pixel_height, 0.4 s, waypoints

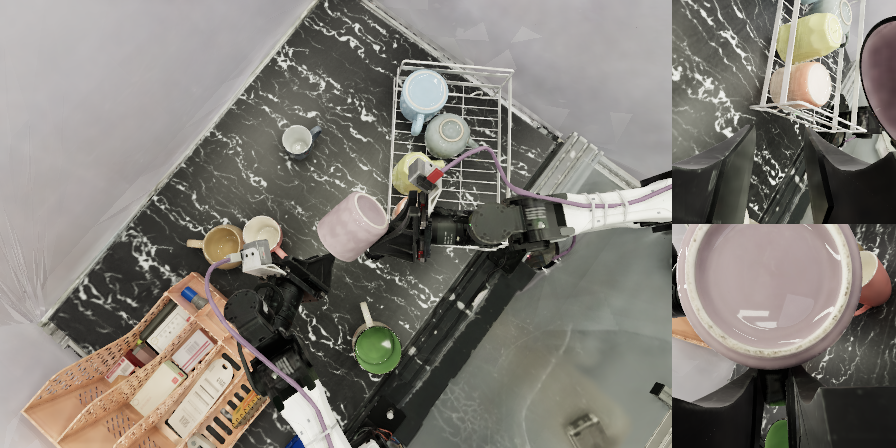R 67 738 70, -98 19 6, 17 68 72, 14. L -31 809 45, 32 42 85, 69 -72 10, 32. Camera 1057, 0 99 13, 100 0 0

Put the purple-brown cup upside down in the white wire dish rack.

R398240322540477480486 L339293223475519534507
